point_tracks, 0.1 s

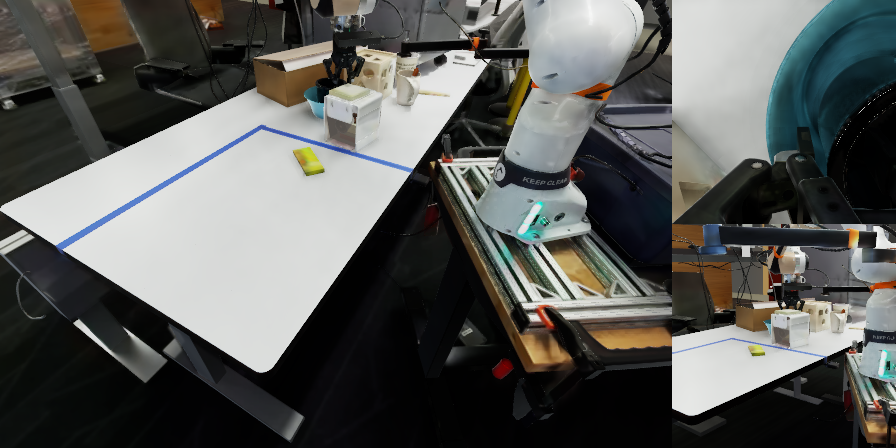R 25 -465 1104, -1 75 66, -94 22 -26, 36. Camera 466, 1 -75 -66
0: (344.2, 47.3, 1.025)
1: (351.1, 85.7, 1.111)
2: (335.5, 87.5, 1.096)

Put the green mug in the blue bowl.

0: (344.3, 46.6, 1.024)
1: (351.8, 85.0, 1.111)
2: (335.2, 87.0, 1.096)
